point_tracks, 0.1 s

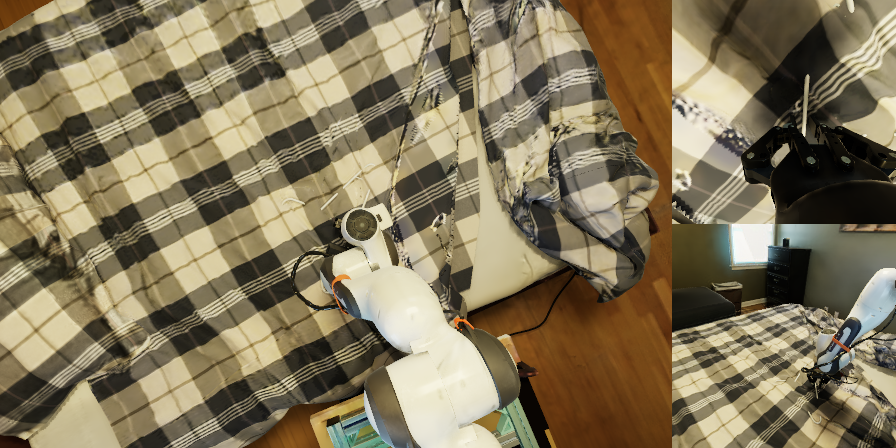R 59 22 1199, 0 6 100, -94 -34 3, 26. Camera 1192, 0 -4 -100
0: (357.6, 229.4, 1.079)
1: (362.9, 234.0, 1.198)
2: (348.4, 228.7, 1.199)

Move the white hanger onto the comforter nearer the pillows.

0: (356.9, 228.9, 1.081)
1: (361.7, 232.7, 1.201)
2: (347.6, 227.5, 1.201)
